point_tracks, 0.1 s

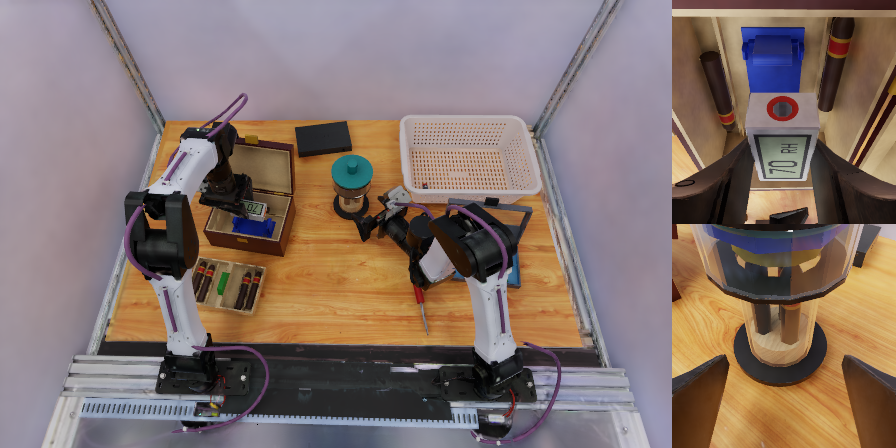R 82 -42 1084, -62 -67 41, 78 -54 30, 84. L -228 -41 1055, -2 48 88, 17 -86 48, 40. Camera 976, -2 -50 -86
0: (399.7, 239.6, 1.035)
1: (352.3, 218.6, 1.069)
2: (383.2, 197.2, 1.100)
10: (236.1, 180.4, 0.949)
11: (248.1, 197.7, 1.069)
12: (241.6, 217.9, 1.040)

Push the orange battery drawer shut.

0: (399.6, 239.9, 1.035)
1: (352.0, 219.5, 1.070)
2: (382.9, 198.0, 1.102)
10: (236.0, 181.5, 0.949)
11: (245.5, 206.5, 1.058)
12: (243.1, 213.1, 1.048)
